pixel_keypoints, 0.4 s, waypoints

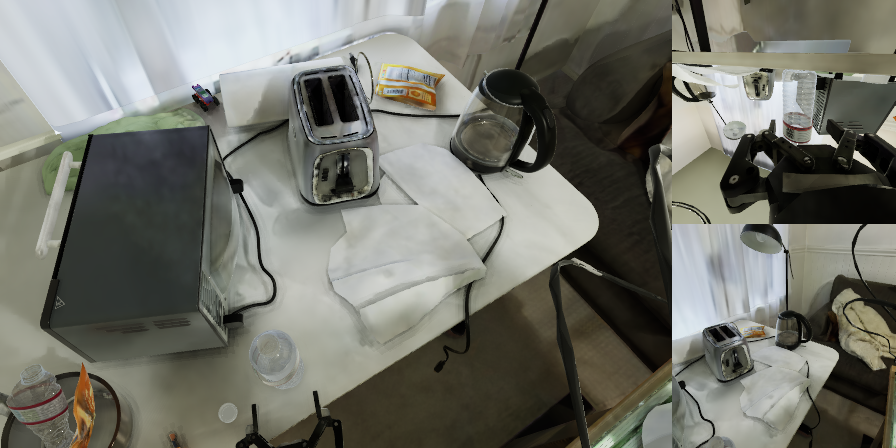R -76 259 645, -20 -87 44, -98 19 -7, 84. Camera 768, 1 -53 -85

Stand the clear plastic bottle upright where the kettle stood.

done
